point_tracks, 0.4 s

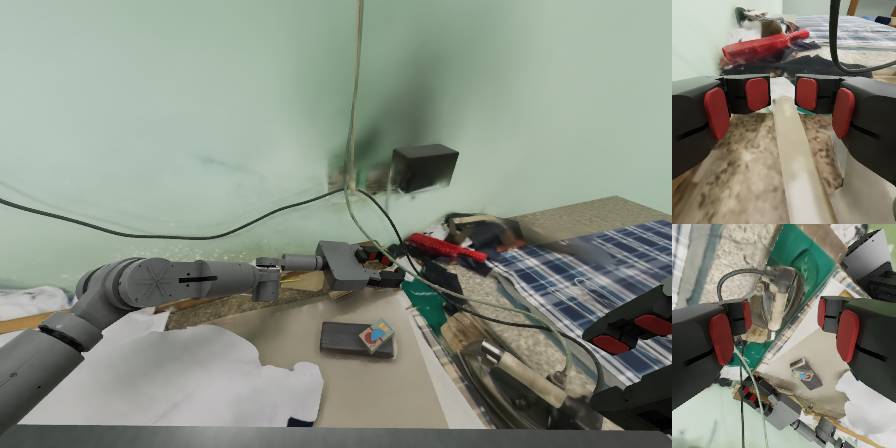R 420 229 353, -12 76 64, -61 45 -65, 106. L 217 147 806, 89 11 45, 31 58 -75, 3. Base. Camera 608, 0 -82 -58
0: (695.5, 337.7, 0.276)
1: (602.3, 340.5, 0.394)
2: (615.5, 412.3, 0.312)
10: (369.5, 264.8, 0.752)
11: (399.2, 268.1, 0.797)
12: (395.8, 263.4, 0.814)
base: (0.000, 0.000, 0.000)

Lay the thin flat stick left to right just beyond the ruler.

0: (695.8, 337.8, 0.276)
1: (602.4, 340.5, 0.394)
2: (615.6, 412.3, 0.312)
10: (367.0, 260.8, 0.740)
11: (397.0, 263.9, 0.787)
12: (394.0, 259.9, 0.802)
